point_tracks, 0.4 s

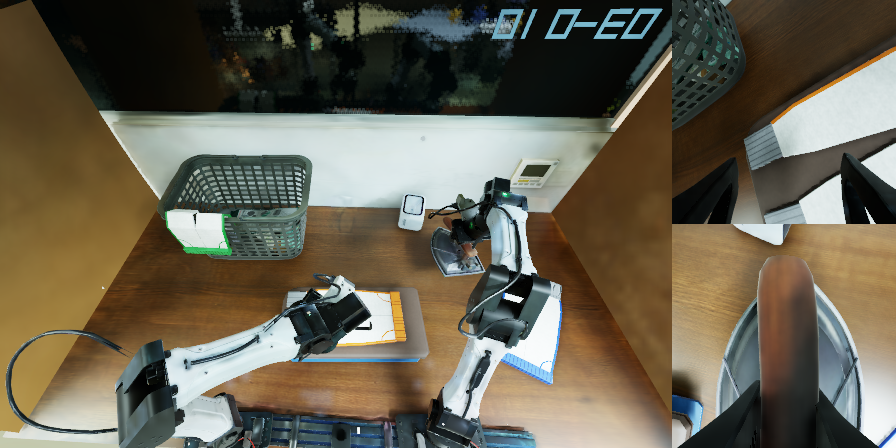R 366 41 862, -11 33 94, 99 -9 14, 29. L -39 198 731, -8 -10 99, 82 56 13, 63. Camera 862, -2 -65 -76
0: (480.3, 224.8, 0.749)
1: (449.7, 238.4, 0.858)
2: (464.6, 236.9, 0.865)
10: (322.4, 321.9, 0.612)
11: (333.8, 309.7, 0.736)
12: (307.3, 292.7, 0.726)

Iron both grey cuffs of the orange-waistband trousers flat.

0: (493.7, 222.3, 0.775)
1: (470.7, 233.8, 0.890)
2: (477.1, 233.8, 0.889)
10: (347.3, 320.5, 0.608)
11: (357.0, 309.9, 0.730)
12: (327.2, 298.1, 0.725)
